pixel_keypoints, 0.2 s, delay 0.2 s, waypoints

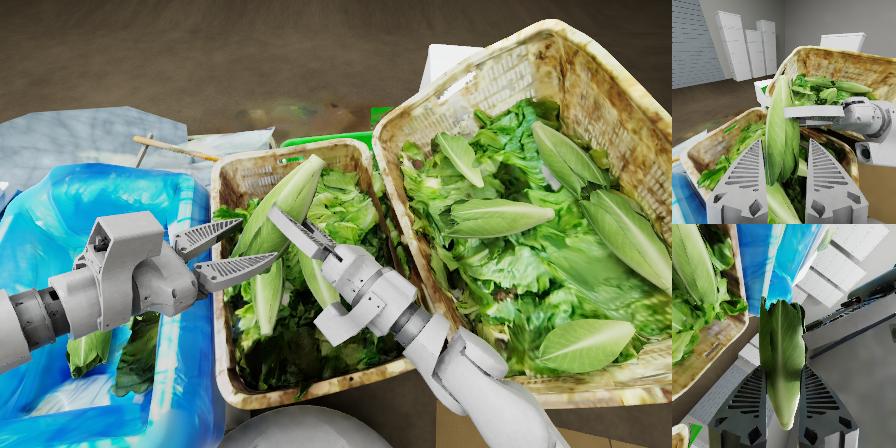R -80 -11 511, -71 -59 38, -39 -11 -91, 61. L -136 29 489, 61 -24 75, 71 58 -39, 80. Camera 1046, 1 -55 -84

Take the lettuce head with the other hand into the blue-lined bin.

R504558500464495496440485505 L359552539445540540411492527
